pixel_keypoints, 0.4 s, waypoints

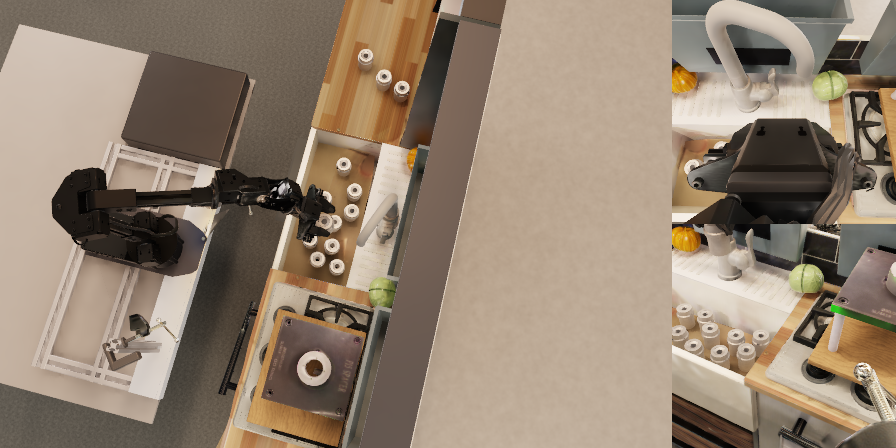R -21 -5 1088, 62 30 72, -23 95 -20, 34. Camera 1241, 0 -21 -98

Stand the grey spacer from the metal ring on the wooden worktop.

R450361558494372554496387561
